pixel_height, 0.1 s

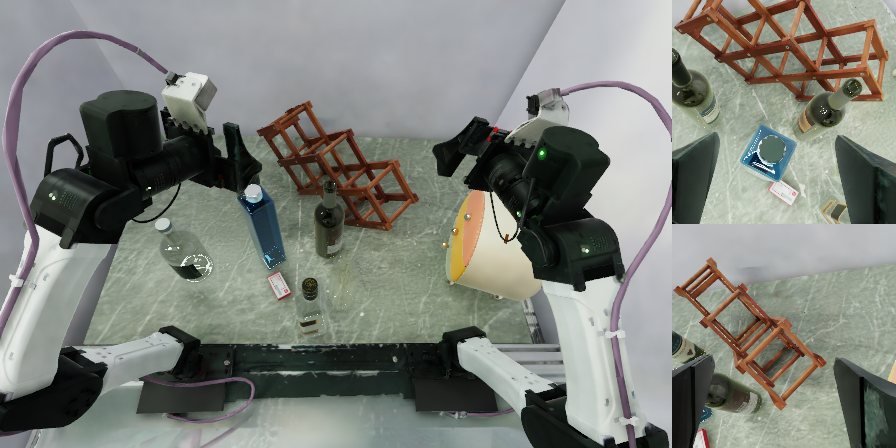R 237 423 407, -15 21 96, 95 30 8, 87. L -159 438 397, 46 37 80, 88 -16 -44, 85. Camera 854, 3 85 52, 100 -4 0

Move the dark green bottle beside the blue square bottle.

L249162408491507513492
